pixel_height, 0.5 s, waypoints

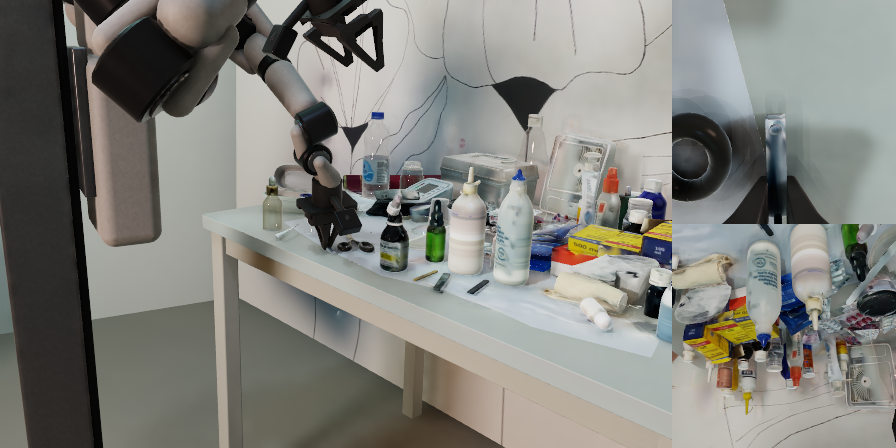R 35 32 990, 51 82 27, -44 -3 90, 89. L -14 387 1264, -1 97 23, -91 9 -41, 7. Camera 401, 0 27 96, 100 -1 0

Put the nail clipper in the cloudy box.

L319210066505493500493
